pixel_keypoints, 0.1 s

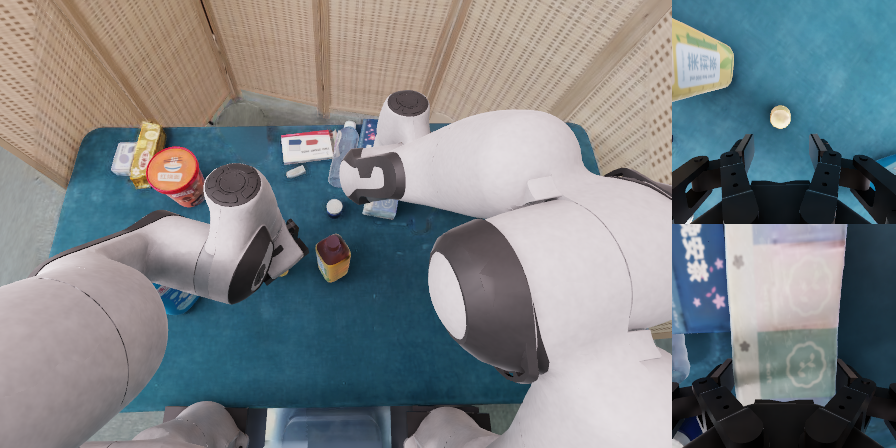R 120 -87 918, -1 36 93, 97 22 -8, 85. L -131 69 757, -1 36 93, -77 59 -24, 51. Camera 849, 1 -37 -93

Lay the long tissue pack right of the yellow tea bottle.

R554414499529443499566455500 L428519501426562502450532500
